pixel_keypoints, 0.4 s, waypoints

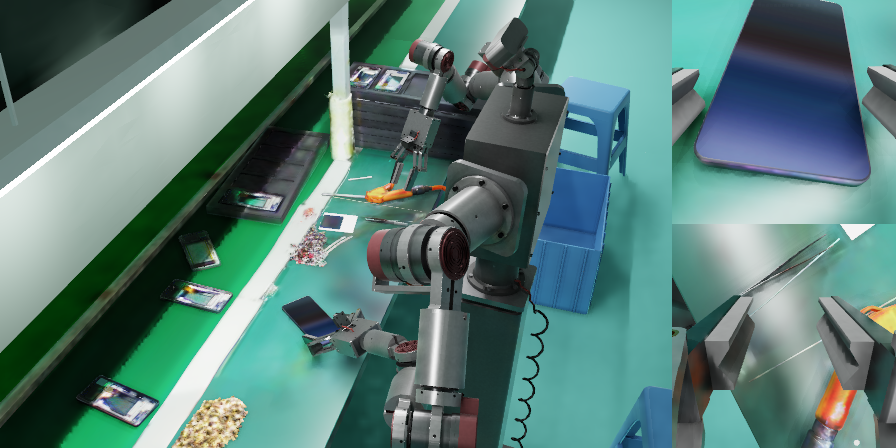R 180 -112 2200, -31 91 27, -69 -41 60, 39. L -36 240 1839, -51 -2 86, 76 -47 45, 81. Camera 1251, 0 -83 -56

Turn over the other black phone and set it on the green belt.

R579379500574446499556432501 L516664503506638504470670502
